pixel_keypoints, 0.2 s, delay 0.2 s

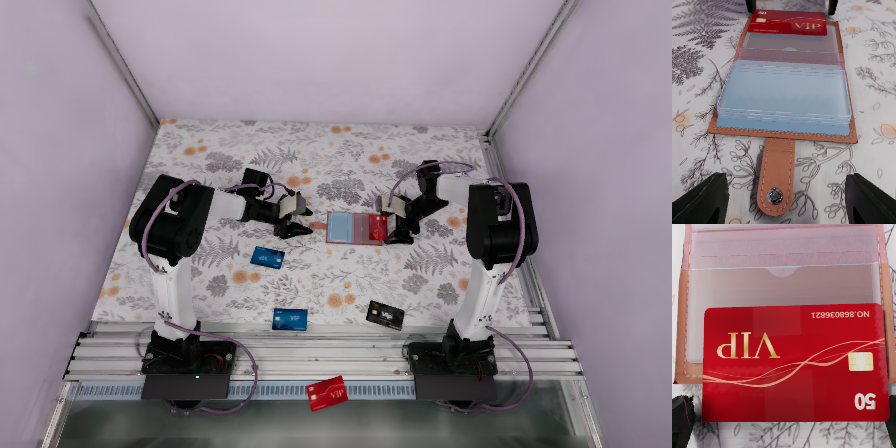R 151 8 961, -57 41 71, 5 -85 53, 92. L -78 -6 935, 87 21 44, 4 86 -50, 58. Camera 850, 4 -49 -87

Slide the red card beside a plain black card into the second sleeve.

R589484521552533501550479504 L432482500473517498473477502
